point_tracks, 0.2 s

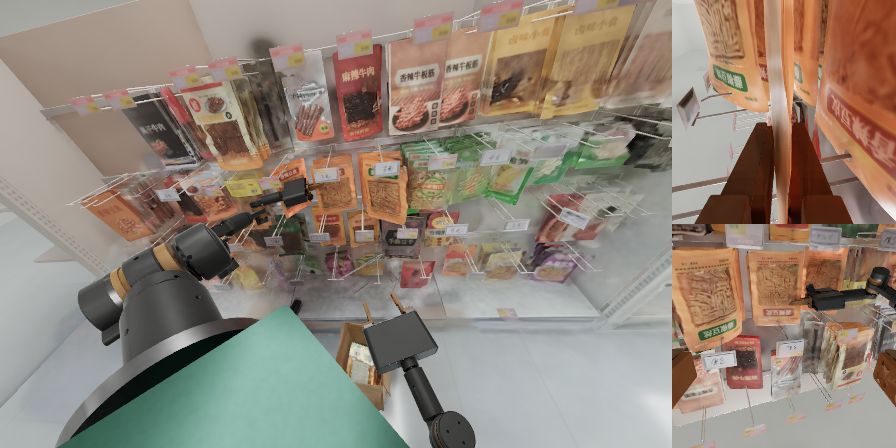R 117 208 608, -27 -61 74, -95 29 -11, 72. L -65 -160 929, 96 -27 -6, -12 -61 78, 4. Base. Head 49 43. Camera 1356, -16 -77 -62
0: (401.8, 348.3, 0.518)
1: (396.0, 296.9, 0.612)
2: (363.9, 308.0, 0.603)
10: (292.0, 192.7, 0.936)
11: (319.8, 183.2, 0.939)
12: (320.2, 186.0, 0.920)
base: (0.000, 0.000, 0.000)
head: (0.851, 0.751)

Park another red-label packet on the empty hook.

0: (402.0, 348.3, 0.518)
1: (396.1, 296.9, 0.612)
2: (363.9, 308.1, 0.603)
10: (292.0, 192.7, 0.932)
11: (320.0, 183.3, 0.933)
12: (320.4, 185.7, 0.917)
base: (0.000, 0.000, -0.001)
head: (0.849, 0.752)
